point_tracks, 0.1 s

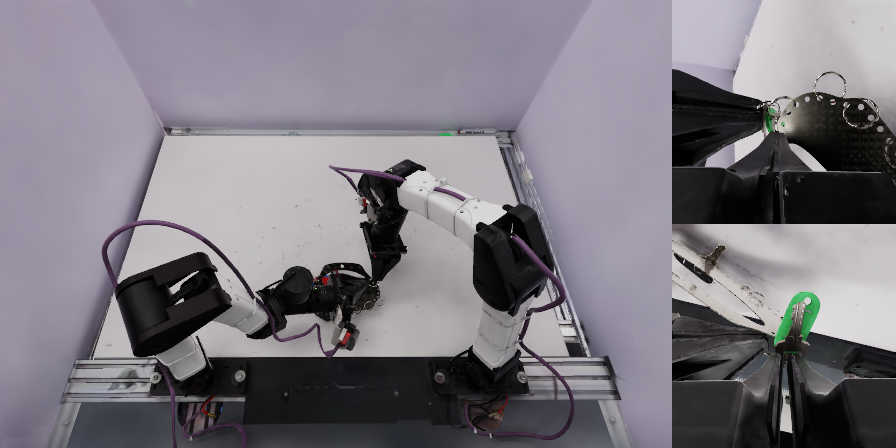R 93 112 797, -18 72 67, 97 2 25, 3. L 67 137 797, 96 -1 27, -15 82 55, 1. Camera 854, 0 -52 -86
0: (392.4, 236.5, 0.716)
1: (372.3, 273.3, 0.794)
2: (381.7, 273.1, 0.800)
10: (313.6, 287.3, 0.765)
11: (364.4, 287.8, 0.803)
12: (366.3, 280.9, 0.791)

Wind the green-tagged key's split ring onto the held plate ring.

0: (393.9, 236.1, 0.723)
1: (373.0, 273.4, 0.798)
2: (381.1, 273.3, 0.804)
10: (314.7, 284.8, 0.761)
11: (364.3, 286.0, 0.806)
12: (366.6, 279.8, 0.795)
